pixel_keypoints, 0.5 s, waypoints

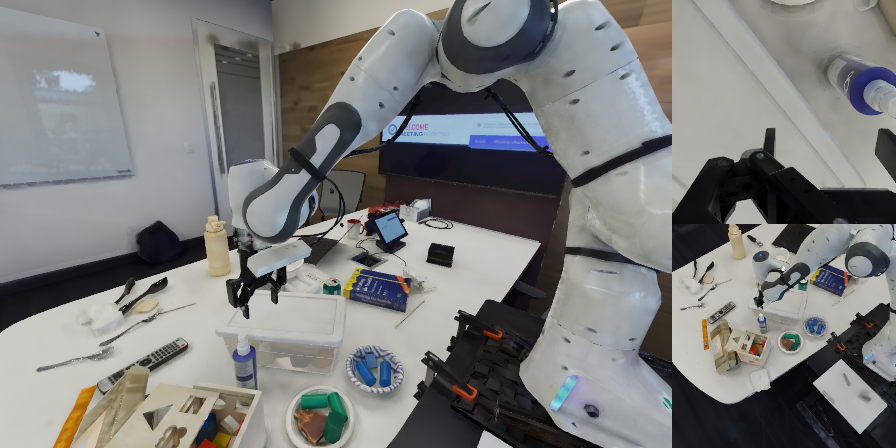R -178 202 647, -1 95 32, -68 23 -69, 74. Camera 621, 3 -95 -32

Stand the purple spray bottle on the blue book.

R407568428428627432393653434
